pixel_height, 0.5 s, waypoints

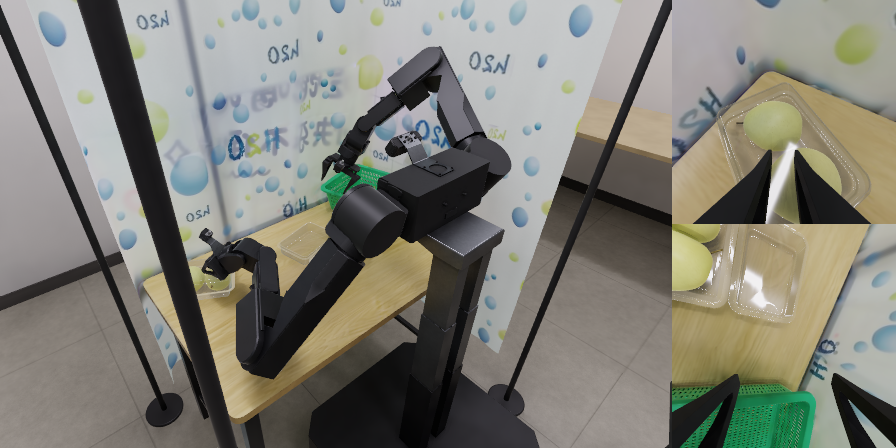R -6 670 1223, -45 89 -11, -85 -39 36, 85. L -374 770 899, -78 56 28, 34 -1 94, 21. Camera 864, 0 56 83, 100 0 0

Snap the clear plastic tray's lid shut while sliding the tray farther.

R334184194501500500499 L216260089499500498499
